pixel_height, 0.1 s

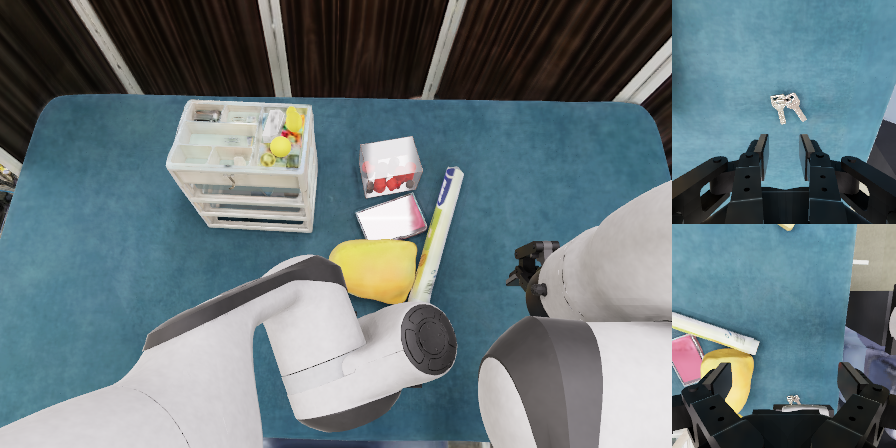R 218 542 80, 0 100 0, 0 0 -100, 85. L -6 769 53, -30 95 1, -1 1 -100, 27. Camera 858, 0 94 35, 100 0 0

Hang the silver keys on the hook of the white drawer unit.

L339357073499499501501
